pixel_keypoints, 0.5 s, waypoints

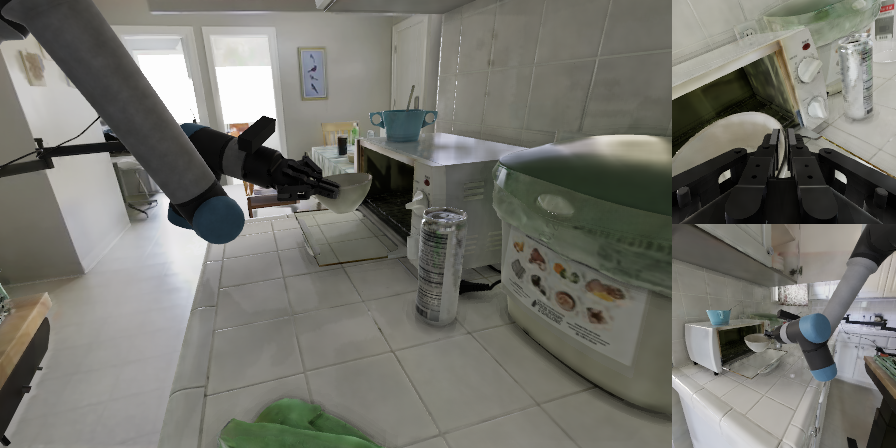R -13 -64 595, 94 33 -10, -30 62 -72, 7. Camera 305, -4 -93 -37

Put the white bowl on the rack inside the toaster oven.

R435415517496439520493448528
